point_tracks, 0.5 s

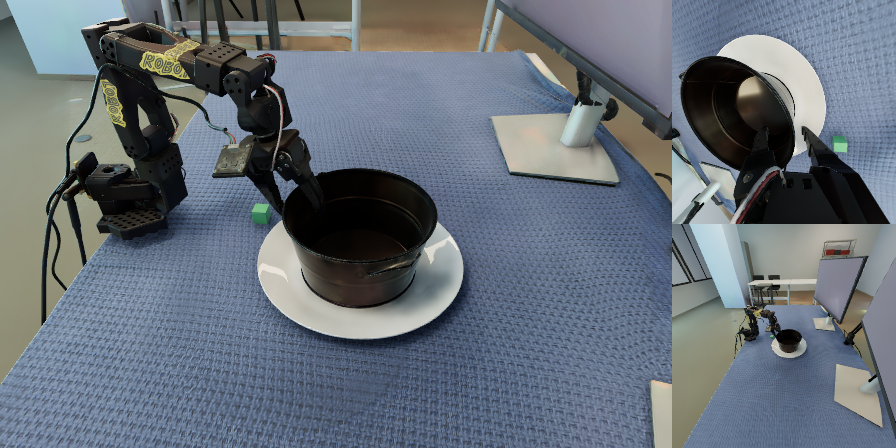R -49 -19 523, 21 82 54, -93 0 37, 41. Camera 388, -2 -78 -63
0: (263.4, 109.6, 0.459)
1: (318.1, 207.6, 0.512)
2: (271.2, 208.0, 0.535)

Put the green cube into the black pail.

0: (253.7, 76.0, 0.450)
1: (304.6, 180.3, 0.508)
2: (256.1, 179.4, 0.528)
